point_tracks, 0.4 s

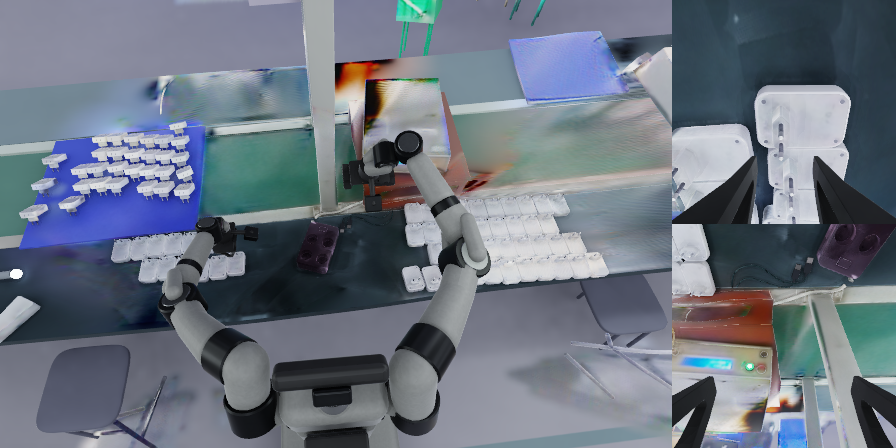R 85 -118 1129, -2 22 97, -100 9 -4, 90. L -355 88 1344, 2 55 84, 9 83 -55, 37. Camera 1255, -2 -54 -84
0: (370.6, 167.0, 1.012)
1: (385.5, 180.8, 1.131)
2: (346.8, 183.9, 1.127)
10: (221.3, 231.0, 1.244)
11: (230.1, 257.5, 1.329)
12: (231.1, 242.7, 1.360)

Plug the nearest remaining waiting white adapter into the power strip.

0: (370.6, 167.0, 1.012)
1: (385.4, 180.8, 1.131)
2: (346.9, 184.0, 1.127)
10: (222.6, 232.8, 1.255)
11: (231.4, 258.5, 1.342)
12: (232.3, 243.6, 1.372)
